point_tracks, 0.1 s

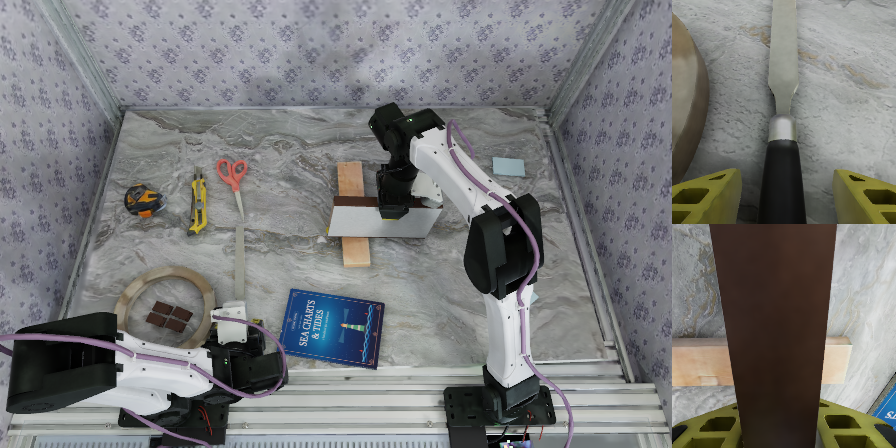R 105 -34 989, -13 50 86, 5 87 -50, 22. L -195 208 979, -7 -39 92, 99 -10 3, 44. Camera 971, 0 -49 -87
0: (400.8, 173.3, 0.886)
1: (385.7, 198.9, 0.999)
2: (387.7, 216.1, 0.979)
10: (233.1, 364.1, 0.869)
11: (256.4, 323.9, 0.980)
12: (225.1, 327.3, 0.978)

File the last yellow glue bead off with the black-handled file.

0: (400.0, 174.2, 0.891)
1: (385.5, 204.0, 0.999)
2: (386.5, 212.2, 0.989)
10: (233.4, 363.7, 0.873)
11: (255.8, 324.6, 0.985)
12: (224.4, 327.7, 0.982)
